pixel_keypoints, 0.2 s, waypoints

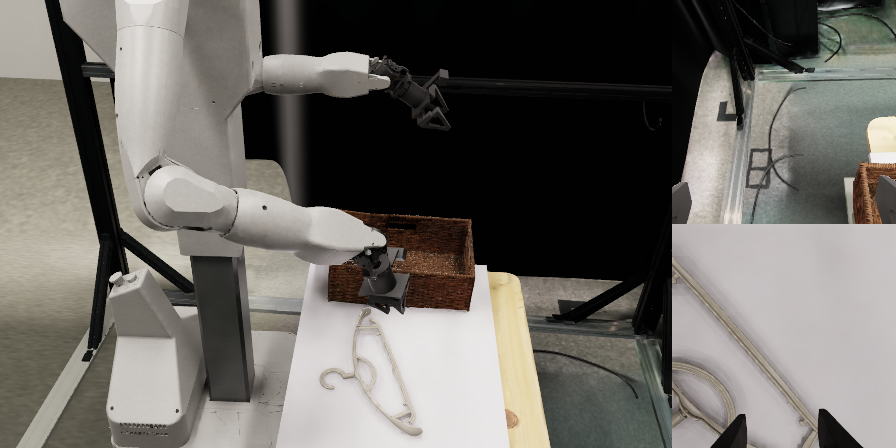R 133 192 1650, 32 68 66, 88 4 -46, 34. L 296 -289 1991, 80 49 34, -8 65 -75, 90. Base. Camera 1277, 0 -83 -56

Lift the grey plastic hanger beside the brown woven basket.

R542586507540637506565639509 L574306500609358502607327498 B500500500
